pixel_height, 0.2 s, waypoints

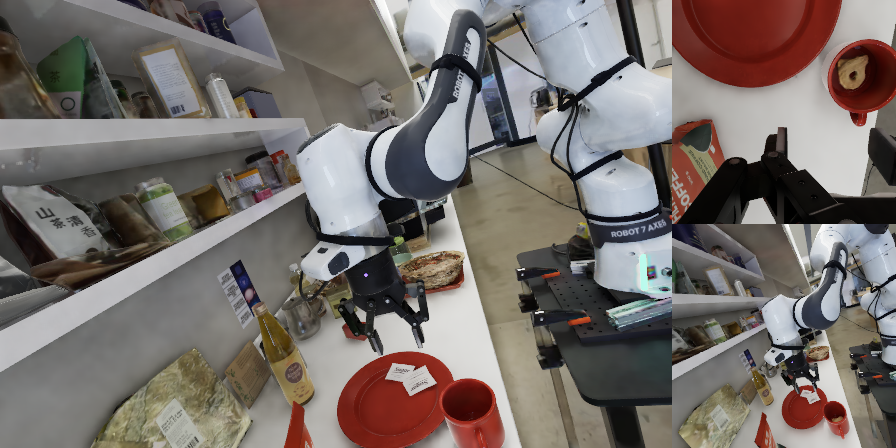R -17 308 461, -1 100 4, 97 2 -22, 60. Camera 531, -8 19 98, 93 37 0

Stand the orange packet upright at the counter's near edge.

R345353258496488498499
